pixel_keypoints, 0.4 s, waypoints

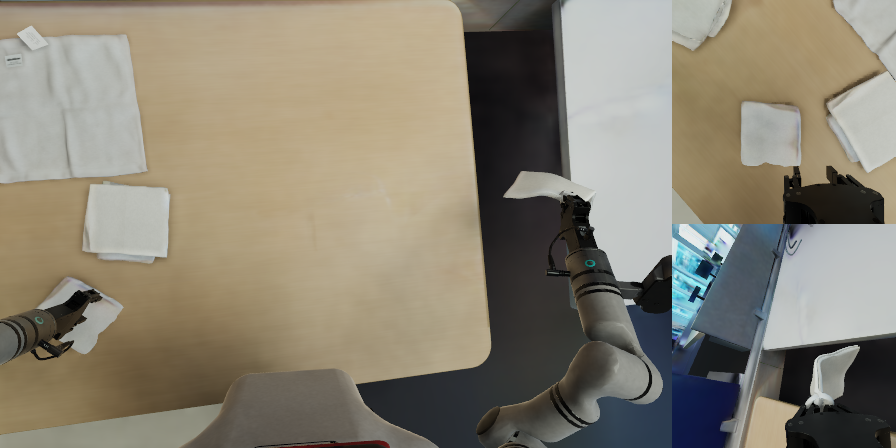R 425 -44 672, 20 -73 65, 16 68 72, 9. L -473 160 689, -13 2 99, 57 -82 9, 43. Camera 855, 13 -2 -99

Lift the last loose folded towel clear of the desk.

R792591502785523522777533510 L208648547260603539239647539
